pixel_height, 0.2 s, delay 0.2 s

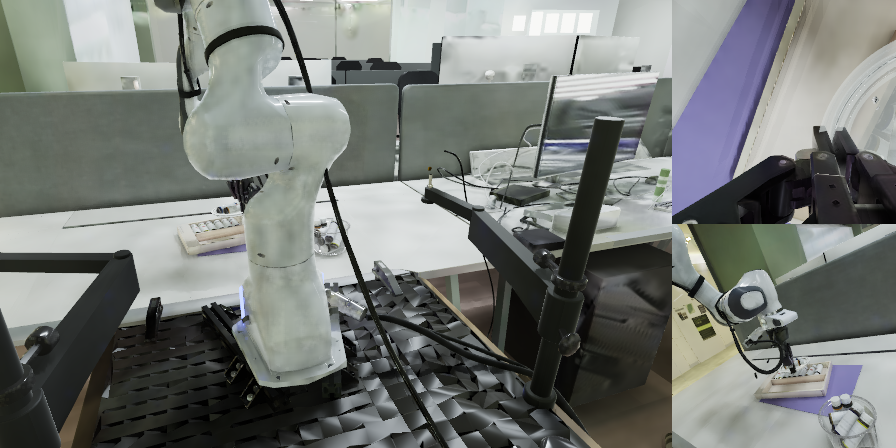R -266 434 1161, 0 100 -2, -75 1 67, 3. Camera 525, 0 38 93, 100 0 0

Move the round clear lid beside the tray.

R223213090501507500497
